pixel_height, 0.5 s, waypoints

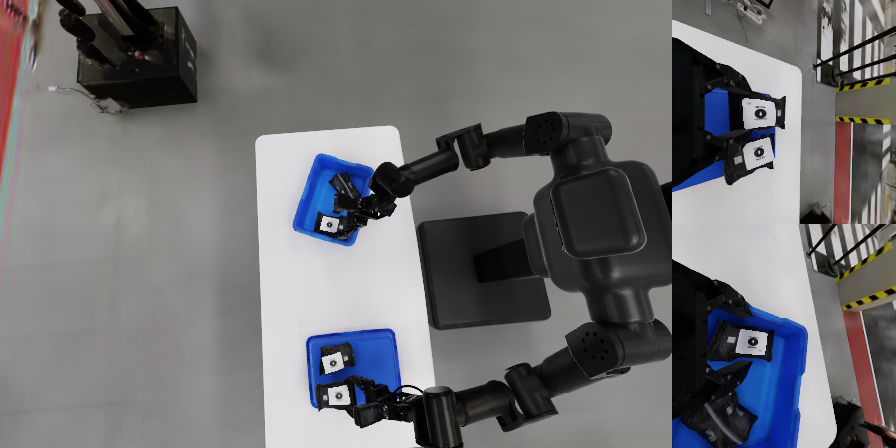R -9 1213 285, -59 81 -5, 5 10 99, 81. L 31 1141 -276, -64 77 -6, -10 0 100, 65. Camera 1282, 0 97 23, 100 0 0

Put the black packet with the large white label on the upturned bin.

R333225056500500500499 L347395140500500500460
